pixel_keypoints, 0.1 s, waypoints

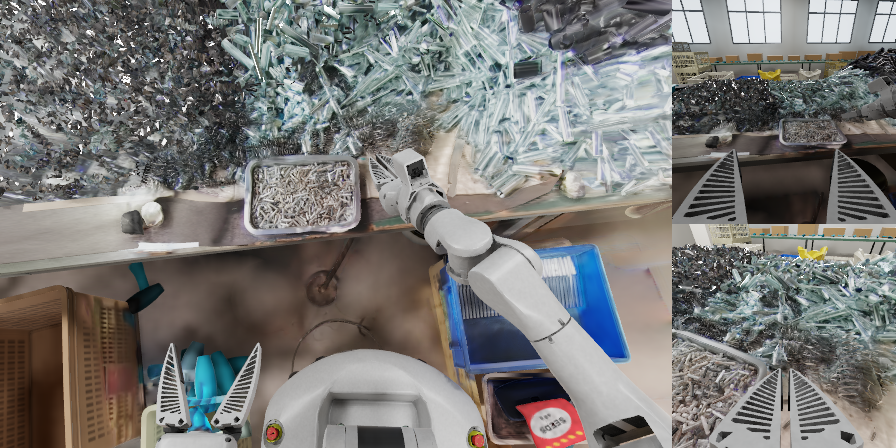R 89 -137 835, -33 -53 78, 91 -41 10, 8. L -185 196 585, 0 -78 63, 100 -1 -1, 119. Camera 796, -2 -30 -95

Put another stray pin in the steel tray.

R569444515538412512551402513
